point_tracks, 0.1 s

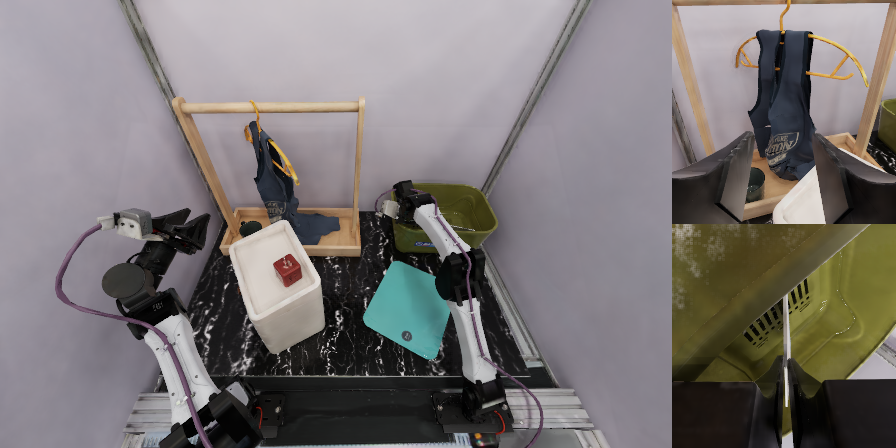R 325 -19 998, 32 11 94, 21 -98 4, 4. L -324 -21 592, 27 -89 38, 96 20 -21, 49. Camera 869, -1 -69 -73
0: (419.7, 214.5, 0.885)
1: (419.5, 222.1, 0.997)
2: (420.8, 216.0, 0.999)
10: (167.4, 264.5, 0.546)
11: (207.1, 217.7, 0.585)
12: (181.7, 212.0, 0.599)

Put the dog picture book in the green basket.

0: (420.6, 215.9, 0.883)
1: (421.0, 223.8, 0.995)
2: (421.9, 218.7, 0.996)
10: (167.4, 264.5, 0.546)
11: (207.3, 217.8, 0.585)
12: (181.5, 211.9, 0.599)
